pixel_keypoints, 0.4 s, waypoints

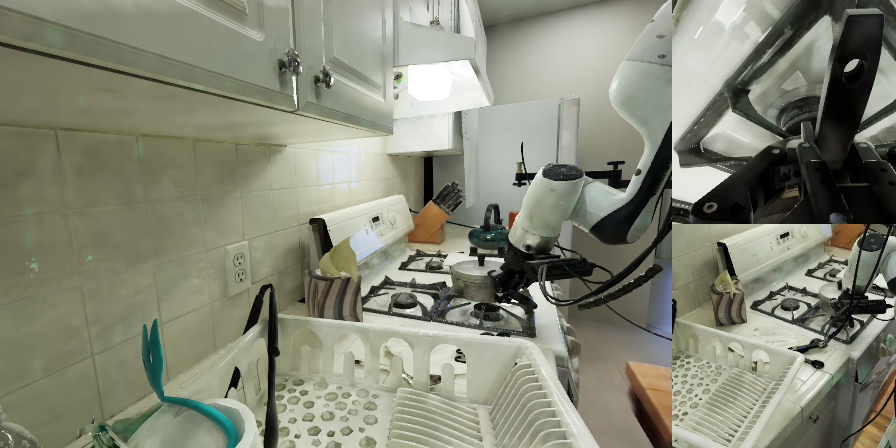R 418 183 813, -5 84 55, -98 7 -20, 21. Camera 373, -4 -99 -16

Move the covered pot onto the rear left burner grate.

R679535501665591498658593503
